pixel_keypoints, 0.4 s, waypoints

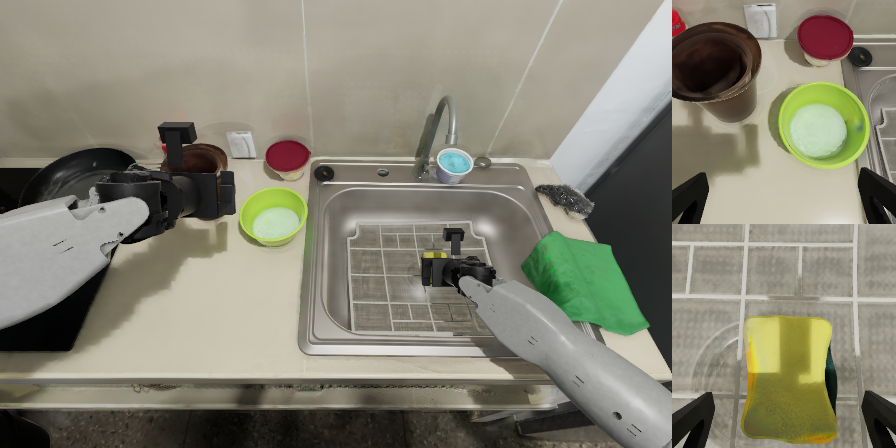R 275 114 864, -2 0 100, 100 -1 2, 89. L -225 -59 573, 1 -19 98, 100 1 -1, 90. Base. Head 0 54. Camera 712, 1 -58 -81

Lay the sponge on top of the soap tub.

R618574540 L337462500401450500342449500 B500500500
